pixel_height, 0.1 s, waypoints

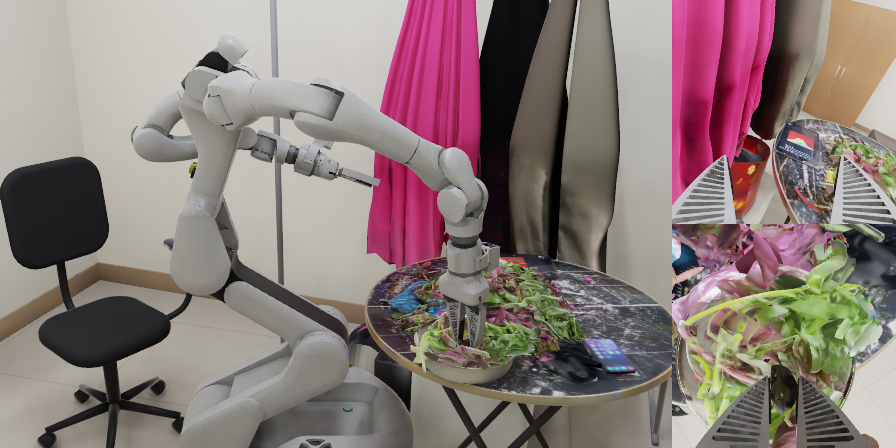R 283 772 1384, 10 99 10, 66 1 -75, 31. L 109 623 2063, 94 34 0, 11 -32 -94, 118. Base. Camera 852, 0 34 94, 100 0 0

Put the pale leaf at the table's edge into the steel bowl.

R467340078500500500496 L373183229 B499500499
